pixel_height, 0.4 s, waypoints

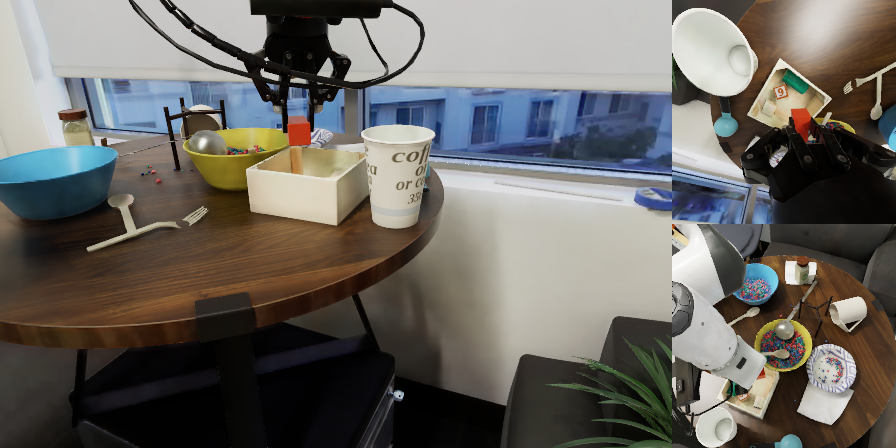R -55 130 612, -7 99 13, -98 -4 -19, 30. Camera 245, -1 42 91, 100 2 0

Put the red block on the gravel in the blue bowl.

R272087161502500500470
